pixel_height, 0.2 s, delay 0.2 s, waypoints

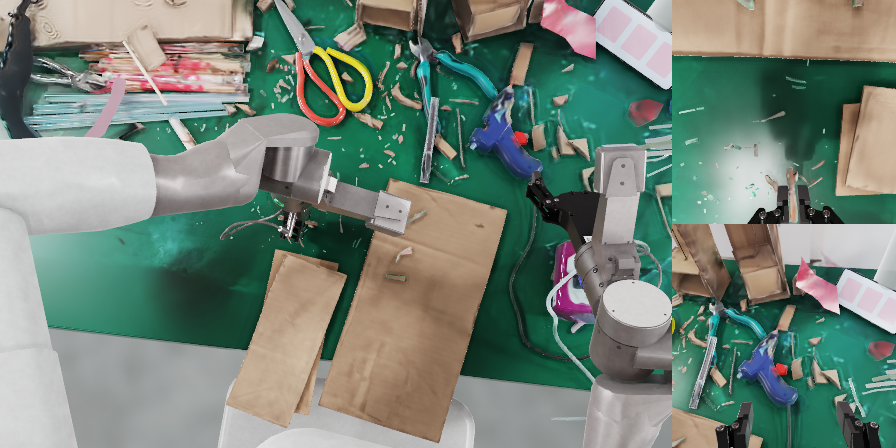R 290 949 313, -3 59 81, 100 1 2, 70. L -52 1092 301, -1 100 1, -23 1 -97, 7. Camera 1125, 0 97 26, 100 0 0

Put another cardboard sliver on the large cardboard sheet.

L331245036499497499493
